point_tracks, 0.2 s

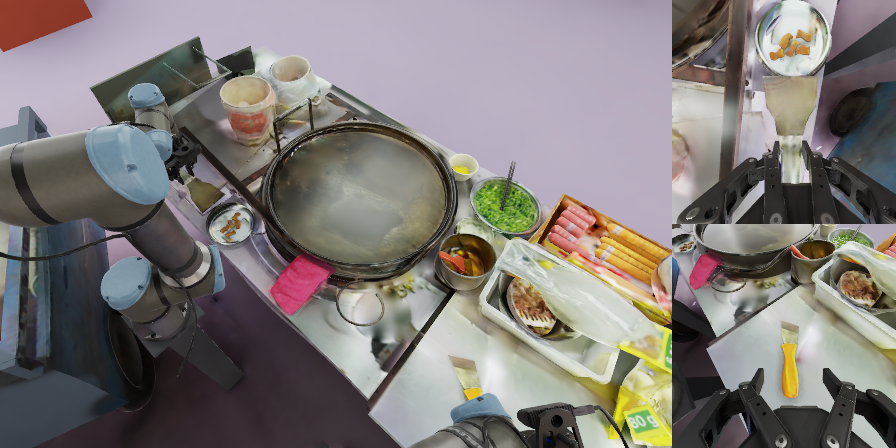R 333 389 721, -8 7 99, 99 -13 9, 87. L -471 -148 1143, -3 54 84, -59 67 -45, 36. Camera 938, 0 -56 -83
0: (543.8, 454.8, 0.602)
1: (478.6, 425.5, 0.716)
2: (529.9, 415.7, 0.726)
10: (172.3, 149.6, 1.042)
11: (178.7, 182.4, 1.130)
12: (192.6, 171.5, 1.156)

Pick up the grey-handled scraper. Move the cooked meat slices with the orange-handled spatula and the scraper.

0: (543.6, 454.8, 0.602)
1: (478.5, 425.5, 0.716)
2: (529.9, 415.7, 0.726)
10: (167.8, 145.3, 1.091)
11: (182.0, 176.3, 1.180)
12: (187.1, 172.7, 1.189)
